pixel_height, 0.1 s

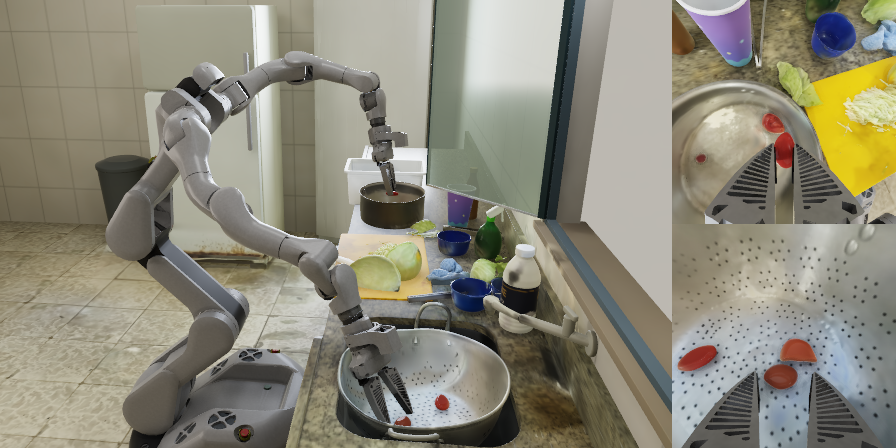R 139 869 1109, 41 84 -36, -65 0 -76, 68. L 203 626 2066, 20 94 -26, -43 -16 -89, 22. Camera 920, 0 34 94, 100 0 0

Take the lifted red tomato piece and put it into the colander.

R395405078500500500501 L391190301496503499501
